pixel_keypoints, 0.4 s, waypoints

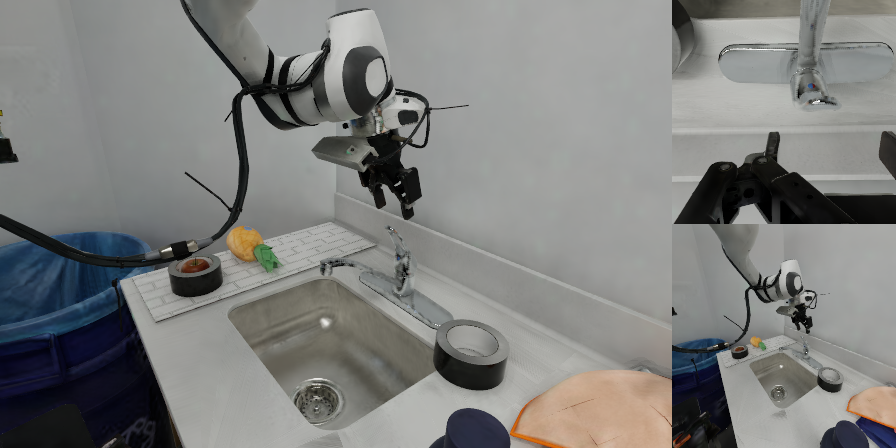R 112 -26 738, 27 81 51, -57 -30 77, 74. Camera 455, -1 -93 -37

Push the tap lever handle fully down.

R553405520581497524550478515
